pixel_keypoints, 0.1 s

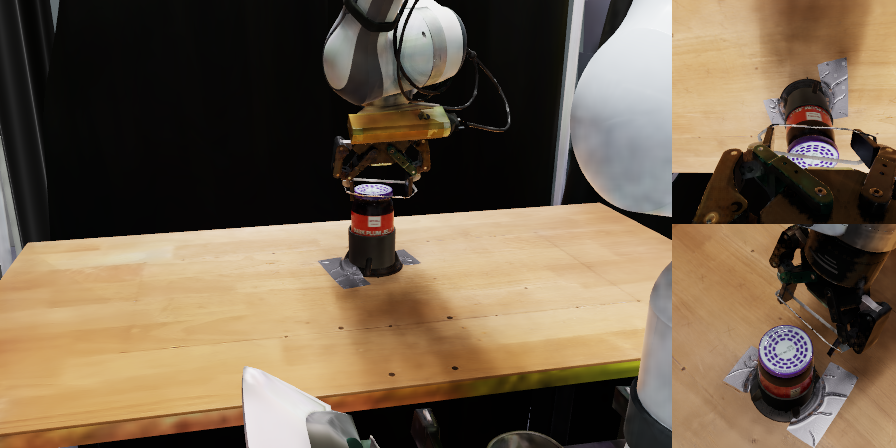R 71 -45 1009, 3 82 57, -99 9 -7, 83. Camera 435, -1 -94 -34

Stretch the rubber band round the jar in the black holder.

R543369513572463514510471513
